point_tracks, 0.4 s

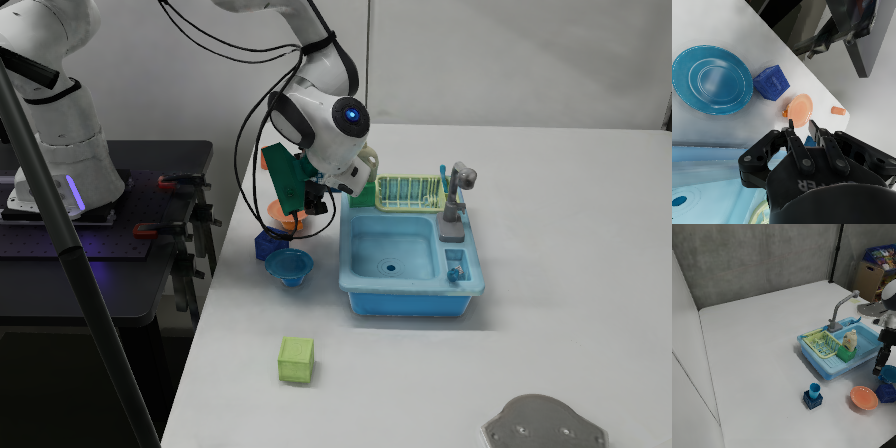R -75 -52 1290, -30 35 89, -33 -91 25, 32. Camera 846, 0 -81 -59
0: (315.6, 175.1, 1.183)
1: (304.4, 210.4, 1.283)
2: (296.5, 187.9, 1.296)

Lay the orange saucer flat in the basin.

0: (316.9, 185.8, 1.198)
1: (306.5, 216.8, 1.303)
2: (297.8, 194.0, 1.312)
